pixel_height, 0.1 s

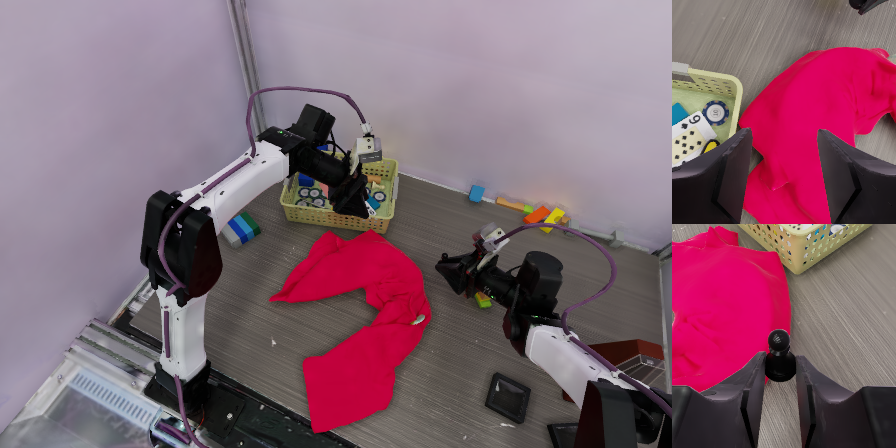R 235 684 380, -63 24 74, 77 3 64, 24. L 64 612 489, 86 51 -8, -1 -13 -99, 50. Camera 803, 0 82 58, 100 0 0

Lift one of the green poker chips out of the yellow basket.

R466260137512521501494 L355189188501467505501
